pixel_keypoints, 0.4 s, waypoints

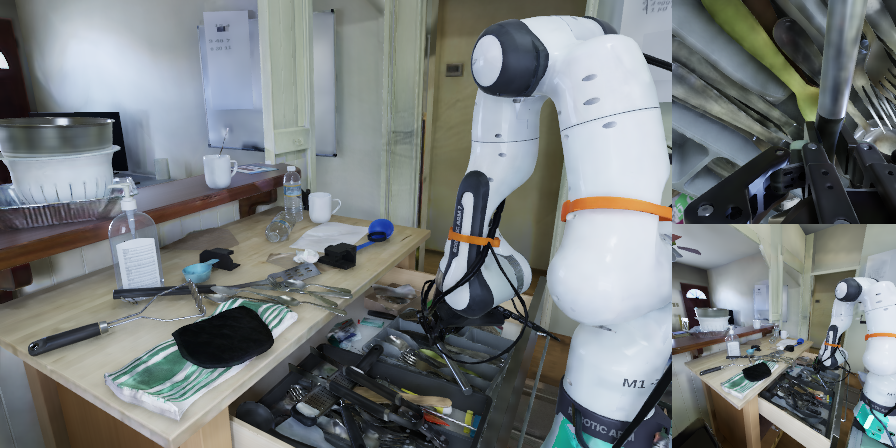R 241 277 1030, -10 84 54, -99 -2 -15, 18. Camera 452, -1 -95 -30

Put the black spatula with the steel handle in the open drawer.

R611616504603671502595671506
